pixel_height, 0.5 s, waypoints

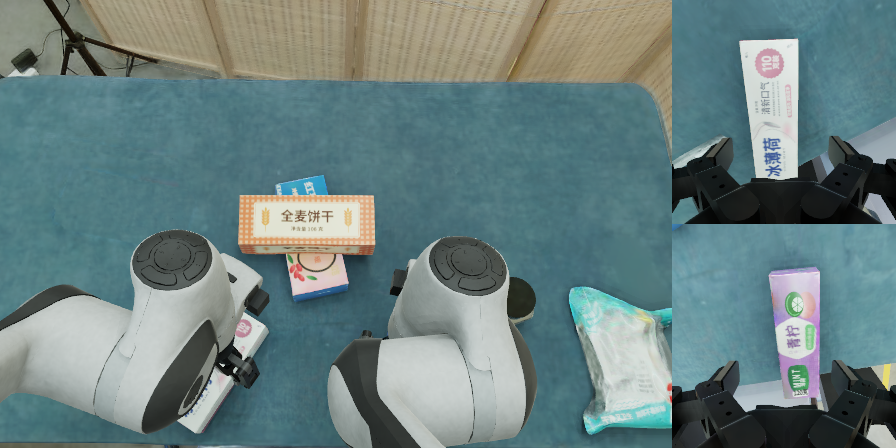R 101 738 56, -6 98 -21, 98 2 -21, 81. L -169 747 71, -8 98 -18, 85 -3 -53, 85. Camera 852, 1 93 36, 100 -1 0

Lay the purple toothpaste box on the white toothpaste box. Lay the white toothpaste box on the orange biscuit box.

R409386100501490498501 L206365101500498504500
